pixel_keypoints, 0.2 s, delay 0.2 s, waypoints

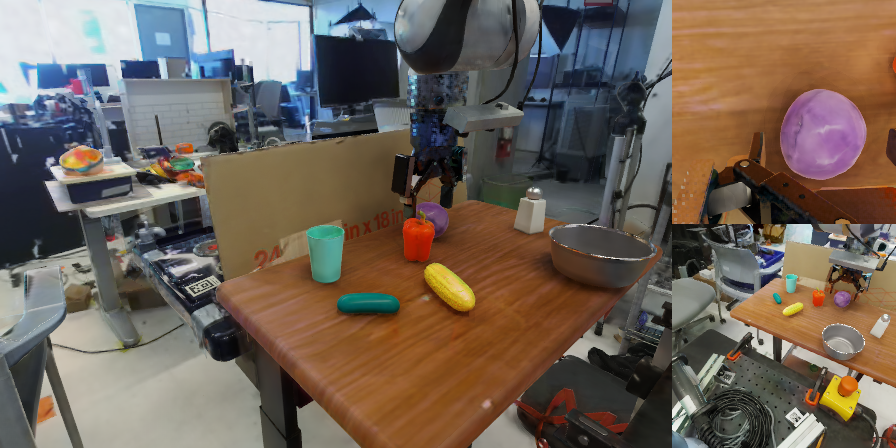R 155 -18 650, 2 94 35, -80 22 -56, 88. Camera 253, -1 -94 -35

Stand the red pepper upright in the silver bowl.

R600334449615441453572458454
